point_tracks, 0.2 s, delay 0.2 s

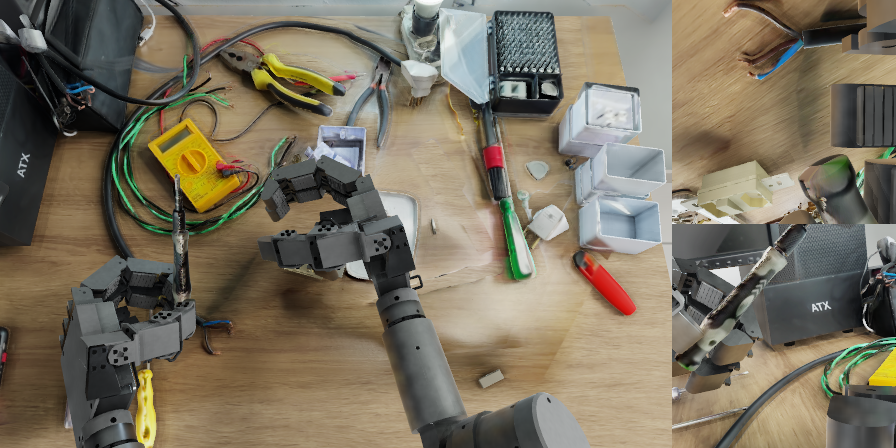R -64 4 500, -100 1 -4, 4 44 -90, 60, tips -59 -57 142, -75 -126 141, -51 -145 140, -5 -90 65. L -170 84 533, 79 -26 56, -62 -32 72, 11, tips -56 94 116, -58 117 115, -26 117 110, -11 105 32. Camera 619, -2 -33 -94
0: (388.3, 226.7, 0.505)
1: (278.9, 212.1, 0.536)
2: (273.2, 245.6, 0.465)
3: (-0.059, -0.057, 0.142)
4: (-0.075, -0.126, 0.141)
5: (-0.051, -0.145, 0.140)
6: (-0.005, -0.090, 0.065)
10: (69.7, 340.4, 0.466)
11: (181.2, 292.1, 0.544)
12: (191.9, 304.1, 0.522)
13: (-0.056, 0.094, 0.116)
14: (-0.058, 0.117, 0.115)
15: (-0.026, 0.117, 0.110)
16: (-0.011, 0.105, 0.032)

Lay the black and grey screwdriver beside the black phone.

0: (404.1, 194.3, 0.457)
1: (311.3, 179.2, 0.539)
2: (285.0, 233.1, 0.483)
3: (-0.059, -0.056, 0.143)
4: (-0.076, -0.128, 0.142)
5: (-0.052, -0.147, 0.140)
6: (-0.006, -0.090, 0.064)
10: (-0.5, 369.0, 0.436)
11: (101.2, 324.2, 0.550)
12: (118.7, 331.9, 0.538)
14: (-0.057, 0.117, 0.115)
15: (-0.026, 0.118, 0.110)
